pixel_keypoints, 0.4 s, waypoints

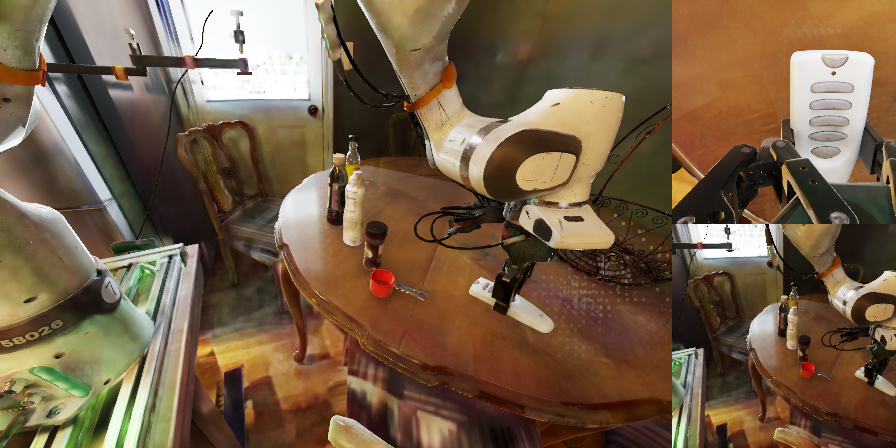R 319 143 450, 5 88 47, 77 -34 54, 49. Camera 412, 1 -84 -55

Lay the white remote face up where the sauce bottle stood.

R654468756642541758641530713
